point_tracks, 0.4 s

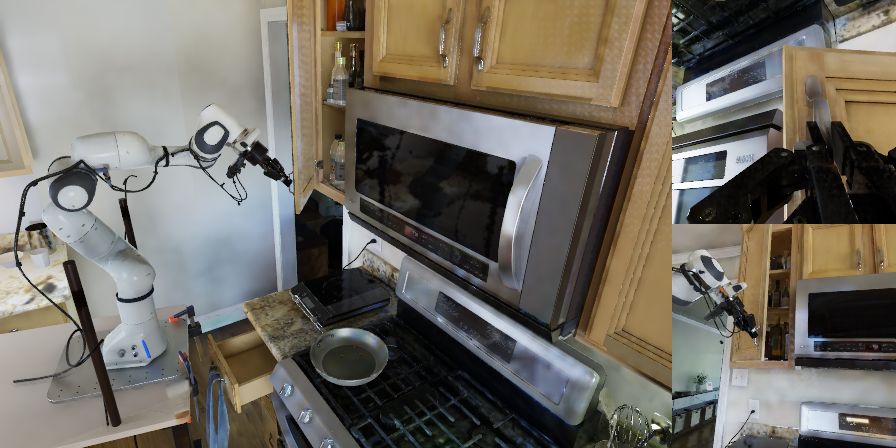R -164 -143 1458, 72 64 25, 5 -41 91, 13. Camera 1078, 0 -91 -41
0: (260.6, 157.6, 1.428)
1: (287.0, 183.3, 1.443)
2: (288.5, 180.2, 1.473)

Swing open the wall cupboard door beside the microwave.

0: (244.2, 154.5, 1.459)
1: (268.9, 180.7, 1.471)
2: (270.8, 178.8, 1.489)
